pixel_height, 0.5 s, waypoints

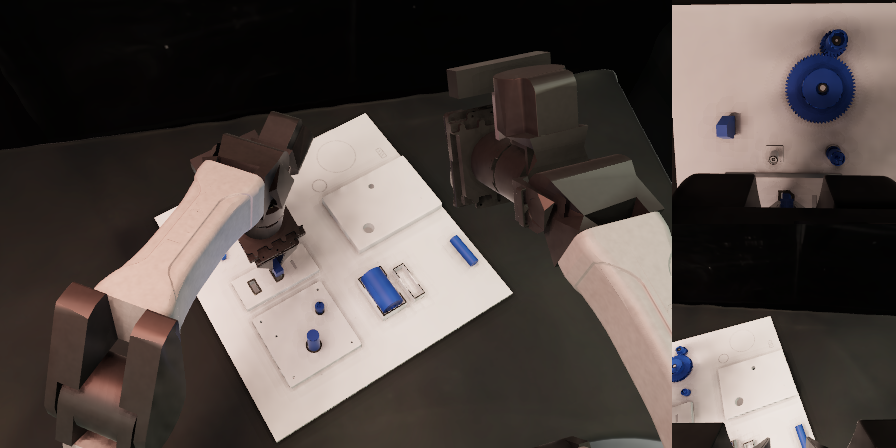R 152 593 390, -17 67 72, 97 -1 24, 31. L -90 767 365, -14 97 22, 85 1 52, 9. Camera 809, 0 87 49, 100 0 0

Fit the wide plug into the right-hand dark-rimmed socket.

R469179216500500500499 L275266041497501501491
